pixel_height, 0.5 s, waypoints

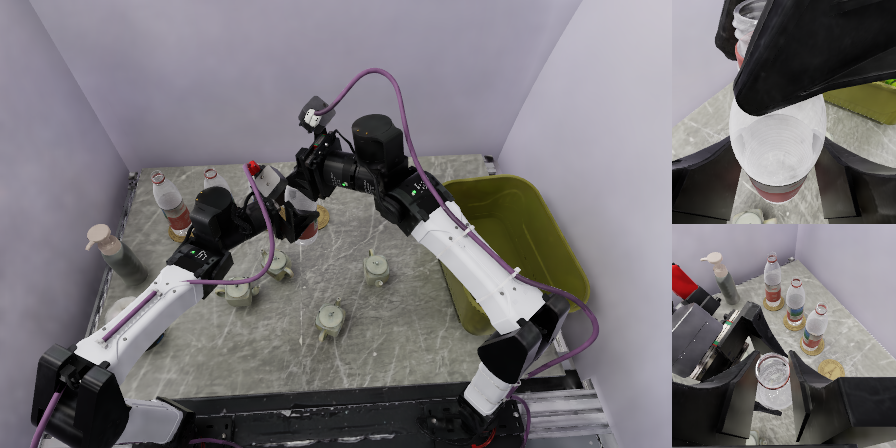R -76 539 486, -86 22 46, 47 0 88, 28. L -64 633 489, 79 6 61, 61 0 -79, 62. Camera 955, 0 82 57, 100 0 0

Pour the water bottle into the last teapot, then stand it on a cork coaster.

R294173416499501499518 L304203324501499500495
